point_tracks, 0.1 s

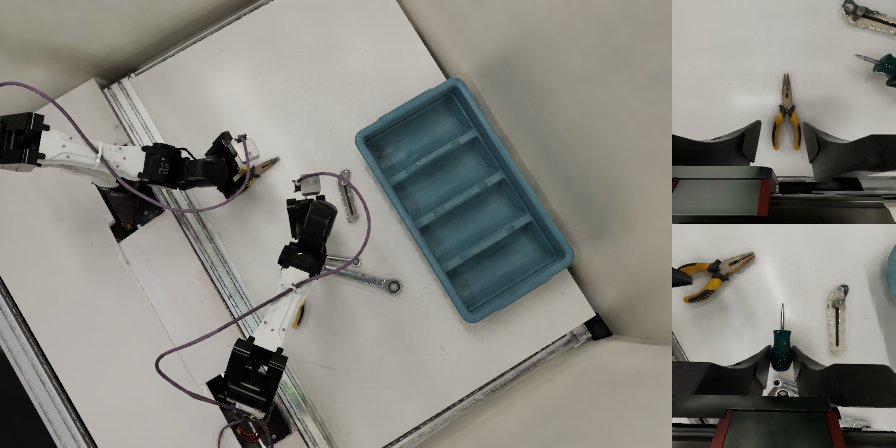R -67 -21 1288, -11 -56 82, 99 -13 5, 34. L -229 -134 1296, 60 -27 75, 50 86 -9, 70. Camera 1340, 0 -12 -99
0: (311.7, 244.7, 1.190)
1: (296.5, 216.5, 1.287)
2: (319.0, 213.5, 1.290)
10: (200.5, 178.3, 1.206)
11: (249.3, 184.3, 1.292)
12: (231.2, 152.1, 1.300)

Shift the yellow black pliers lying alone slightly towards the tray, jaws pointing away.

0: (313.1, 258.3, 1.170)
1: (312.9, 225.0, 1.266)
2: (321.4, 225.6, 1.266)
10: (200.5, 178.3, 1.206)
11: (249.3, 184.1, 1.292)
12: (231.3, 152.2, 1.300)
